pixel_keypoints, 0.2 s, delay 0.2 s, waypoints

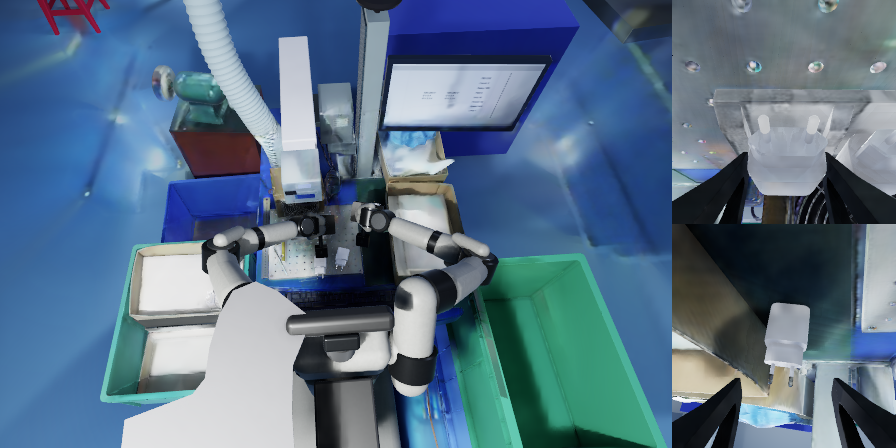R 124 -41 1334, 27 -9 96, -95 -16 26, 56. L -56 4 1377, -2 0 100, -100 6 -2, 45. Camera 1226, 0 -50 -87

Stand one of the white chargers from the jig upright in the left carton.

R529485511544484511526480509 L484502500477503500492501500
